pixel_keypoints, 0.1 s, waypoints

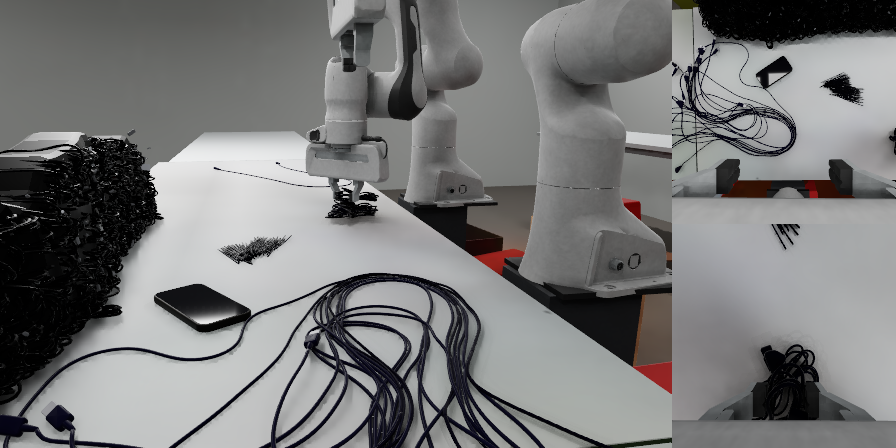R 21 -62 1152, 0 98 21, -77 -14 62, 30. L 24 -208 686, 1 98 20, -14 -20 97, 78. Camera 261, 0 -97 -23

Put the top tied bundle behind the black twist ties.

R512364505520449508504445504
